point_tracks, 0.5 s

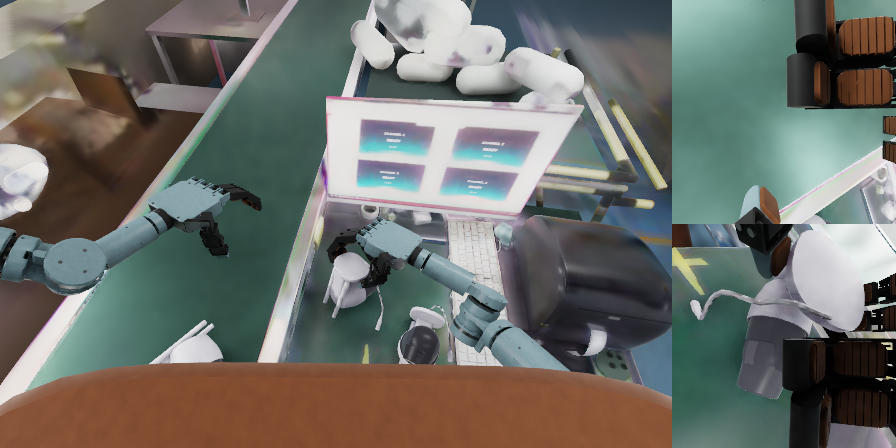R 40 108 725, -32 80 50, 50 59 -64, 70, tips -69 -64 113, -94 -152 119, -66 -155 116, -14 -81 61, 5 -92 53. L -235 21 698, 5 75 66, 17 -66 73, 122, tips -79 56 118, -108 192 102, -82 203 99, -12 82 60, 8 91 52. Base. Camera 775, -1 -62 -79
0: (373.8, 229.6, 0.666)
1: (343.5, 258.7, 0.754)
2: (364.4, 285.8, 0.697)
3: (-0.069, -0.064, 0.113)
4: (-0.094, -0.152, 0.119)
5: (-0.066, -0.155, 0.116)
6: (-0.014, -0.081, 0.061)
7: (0.005, -0.092, 0.053)
10: (211.5, 188.4, 0.618)
11: (240.8, 212.9, 0.750)
12: (213.8, 257.5, 0.646)
13: (-0.079, 0.056, 0.118)
14: (-0.108, 0.192, 0.102)
15: (-0.082, 0.203, 0.099)
16: (-0.012, 0.082, 0.060)
17: (0.008, 0.091, 0.052)
base: (0.000, 0.000, 0.000)

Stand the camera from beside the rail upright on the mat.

0: (374.2, 233.7, 0.633)
1: (354.6, 267.5, 0.719)
2: (365.9, 280.7, 0.695)
5: (-0.066, -0.156, 0.116)
6: (-0.014, -0.081, 0.062)
7: (0.006, -0.092, 0.053)
10: (211.6, 188.5, 0.618)
11: (241.0, 212.7, 0.750)
12: (213.6, 257.9, 0.645)
14: (-0.108, 0.192, 0.103)
15: (-0.082, 0.202, 0.100)
16: (-0.012, 0.082, 0.061)
base: (0.000, 0.000, -0.001)
